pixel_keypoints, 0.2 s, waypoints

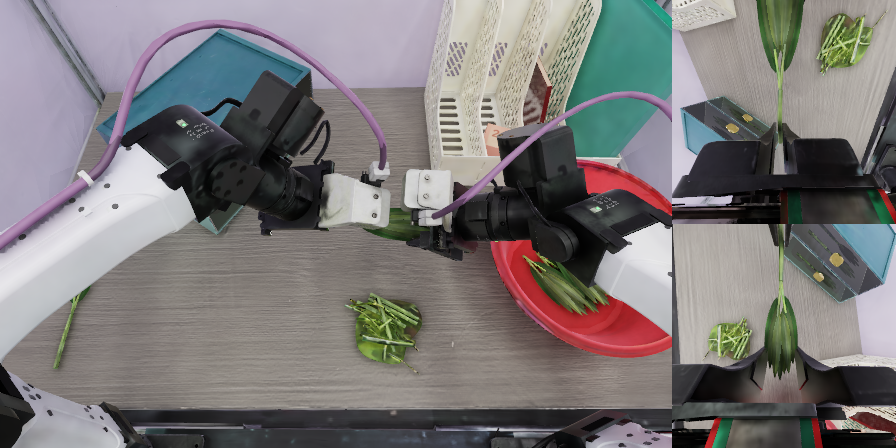R 111 4 593, -78 4 63, 9 -98 18, 43. L -42 -12 579, 45 21 87, -8 98 -19, 7. Camera 707, -2 -50 -86

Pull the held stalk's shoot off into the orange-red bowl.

R671500498582535500584477498 L416451500469498501471476499
